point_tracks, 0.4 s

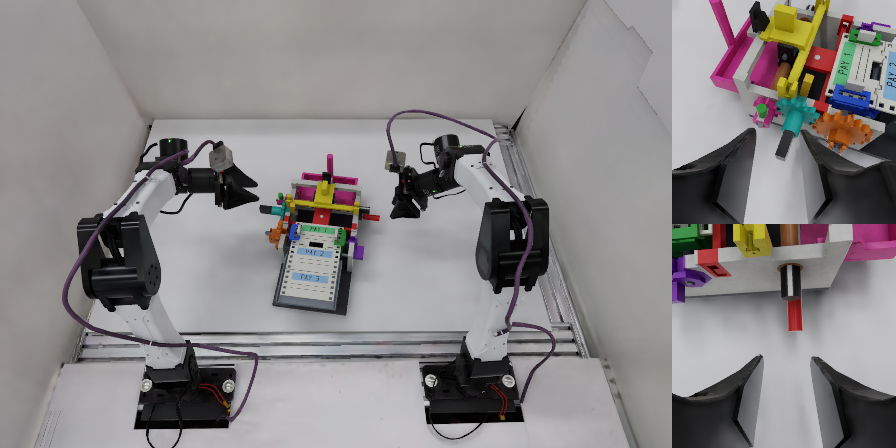R 144 -42 1007, -78 26 56, 16 -79 59, 37. L -195 -82 960, 95 -5 31, 21 84 -51, 37. Camera 946, 0 -53 -85
0: (438.9, 192.2, 0.939)
1: (393.3, 216.1, 0.990)
2: (395.0, 198.4, 1.024)
10: (200.0, 190.5, 0.923)
11: (254.8, 199.3, 0.946)
12: (252.2, 180.0, 0.975)

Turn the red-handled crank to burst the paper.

0: (436.2, 198.6, 0.962)
1: (390.7, 219.9, 1.013)
2: (392.2, 200.9, 1.043)
10: (200.0, 190.3, 0.922)
11: (254.8, 199.3, 0.946)
12: (252.2, 179.9, 0.975)
